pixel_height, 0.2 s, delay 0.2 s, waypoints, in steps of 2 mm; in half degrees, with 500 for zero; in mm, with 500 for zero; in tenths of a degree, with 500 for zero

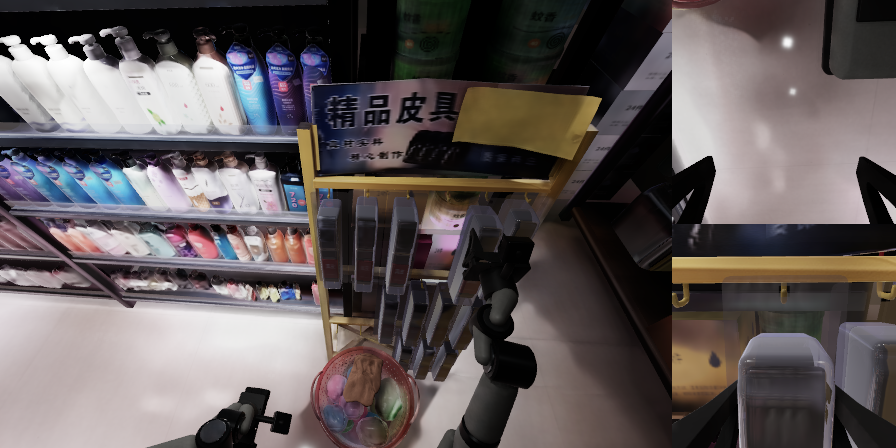R 286 509 382, 9 -6 99, 100 1 -9, 49. L -252 952 113, 1 100 0, -15 0 -99, 90. Base. Camera 1511, -3 77 64, 100 4 0

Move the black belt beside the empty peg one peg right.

R486231501500500500494 B500500500
